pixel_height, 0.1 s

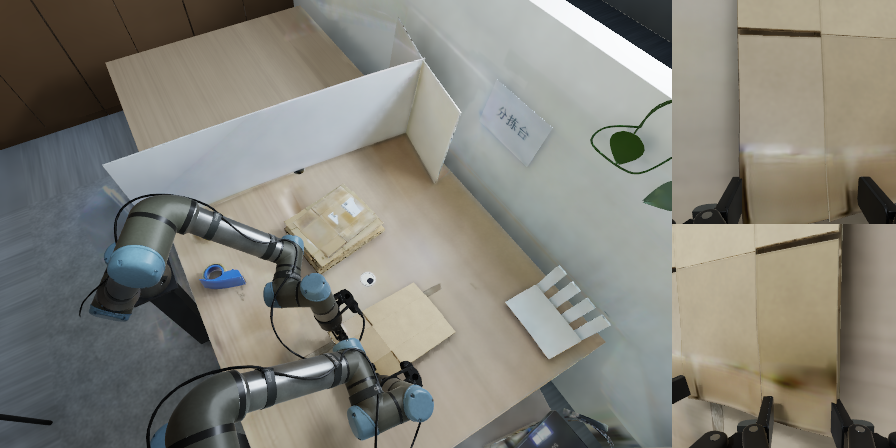R 103 1257 198, -27 91 30, 45 40 -80, 44. L 15 1277 339, 26 94 -21, 52 -32 -80, 83. Camera 1342, 0 85 52, 100 0 0

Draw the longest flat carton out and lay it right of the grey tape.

R376395085500502501499 L348350066500501500499
